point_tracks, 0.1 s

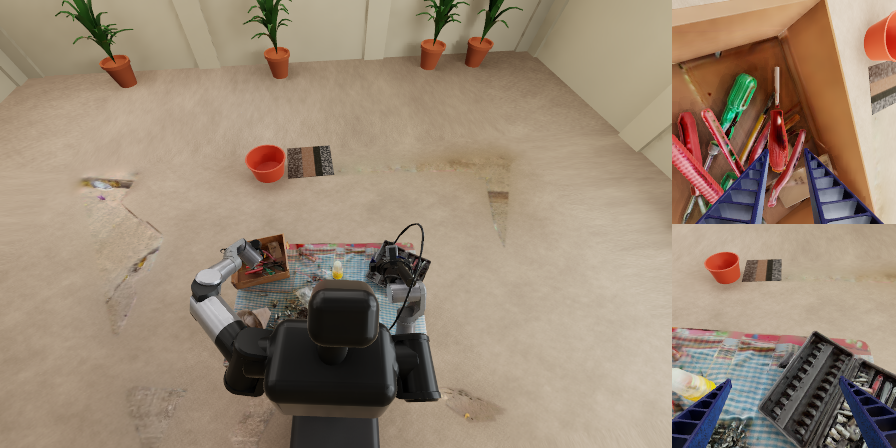R 214 145 1181, -11 -37 92, 99 -11 8, 103. L -414 151 1378, -21 10 97, 11 -99 13, 36. Camera 1308, 0 -56 -83
0: (393.2, 271.4, 1.070)
1: (371.0, 258.6, 1.176)
2: (398.4, 255.4, 1.185)
10: (253.4, 253.4, 1.262)
11: (256.2, 248.0, 1.382)
12: (254.5, 258.8, 1.375)

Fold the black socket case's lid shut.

10: (252.1, 255.3, 1.209)
11: (255.5, 249.4, 1.329)
12: (253.6, 260.8, 1.322)
